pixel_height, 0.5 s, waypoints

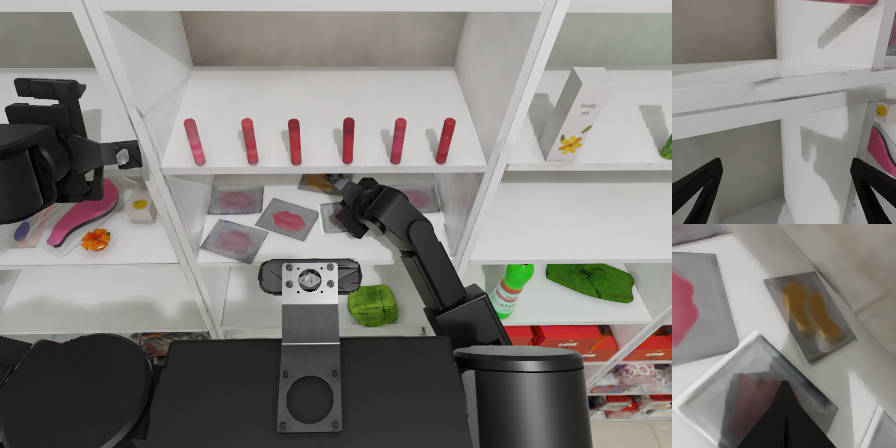R 28 688 632, -39 63 67, 63 -34 70, 0. L -317 377 476, 1 36 93, -2 93 -36, 100. Camera 715, 1 76 65, 100 -1 0

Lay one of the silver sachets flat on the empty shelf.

R346210012499500499500 L086128338500500500499
